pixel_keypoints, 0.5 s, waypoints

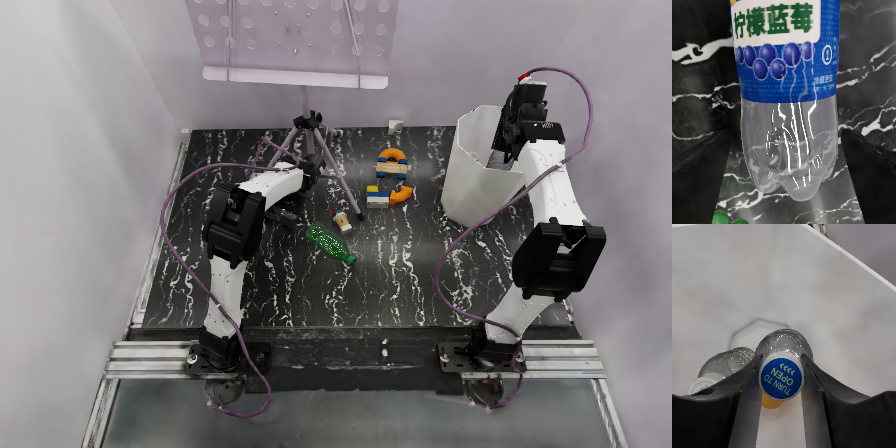R 428 -201 922, 33 -28 90, 93 25 -27, 28. L -142 -44 1099, -49 20 85, 22 -91 35, 92. Camera 950, -2 -51 -86

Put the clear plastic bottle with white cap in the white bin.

R670396545662393538670395546 L468462502456451503446506501
